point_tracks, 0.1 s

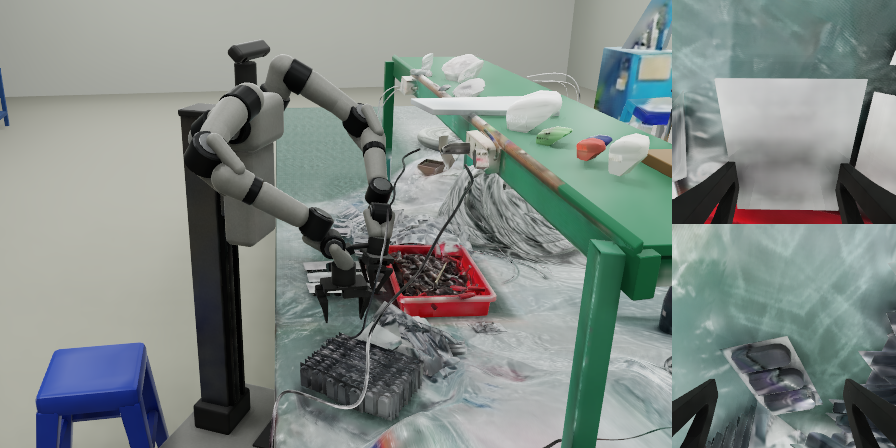R 18 219 1666, 0 94 35, 98 -7 20, 80. L 95 162 1841, -13 97 20, -22 -23 95, 58. Camera 840, 0 -94 -34
0: (343.6, 270.1, 1.624)
1: (322.7, 318.6, 1.656)
2: (364.0, 314.4, 1.676)
10: (378.8, 241.7, 1.817)
11: (368.2, 281.4, 1.878)
12: (376.3, 290.6, 1.804)

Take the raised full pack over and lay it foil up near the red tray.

0: (343.4, 270.7, 1.624)
1: (322.6, 319.2, 1.656)
2: (364.0, 314.8, 1.676)
10: (378.8, 241.7, 1.817)
11: (368.4, 281.7, 1.876)
12: (376.0, 290.4, 1.807)
